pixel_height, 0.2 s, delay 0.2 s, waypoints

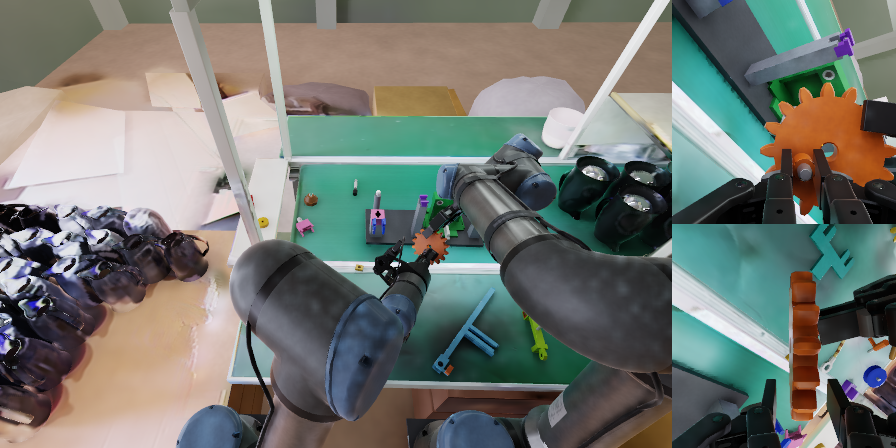R 250 713 576, -56 82 -13, -59 -50 -63, 36. L 232 750 521, 41 44 80, 48 -85 23, 16. Camera 914, -1 76 65, 100 1 0

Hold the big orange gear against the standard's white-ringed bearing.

R429233197500500500499 L424256164499500501484
